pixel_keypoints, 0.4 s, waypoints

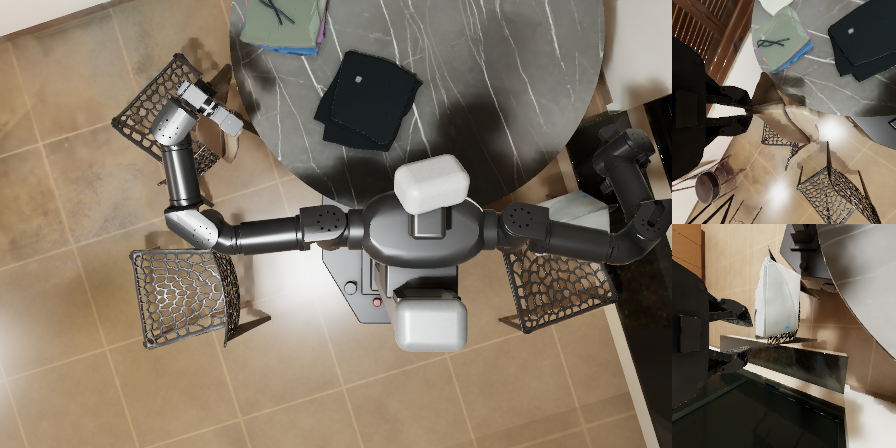R 879 -109 1866, 23 33 92, 91 -40 -9, 37. L -370 -350 1641, -15 -19 97, -63 77 5, 10. Camera 2004, -2 2 -100

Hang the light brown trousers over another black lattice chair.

R784426500767455500786442500 L320338517321353516323342517
